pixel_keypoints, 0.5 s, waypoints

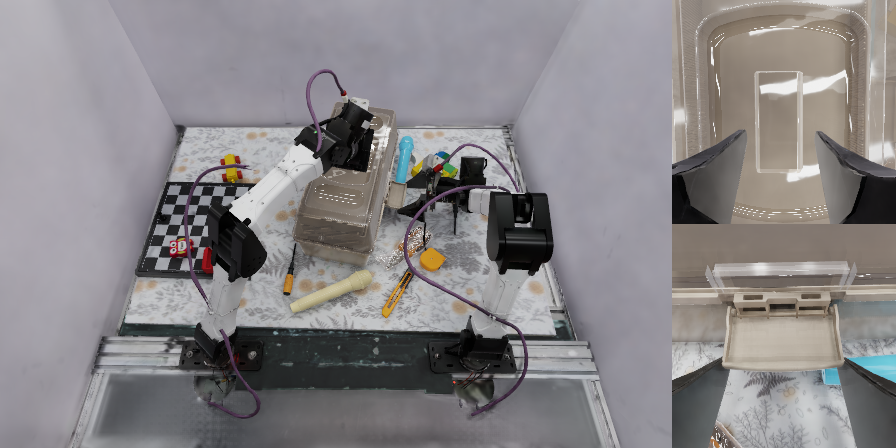R 192 -76 1045, -94 -10 32, 26 -82 50, 89. L 32 -164 946, 17 -25 95, 97 20 -12, 58. Camera 947, -2 -52 -86

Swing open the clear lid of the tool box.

R612466502564482507571441499 L503414500529408497496400499
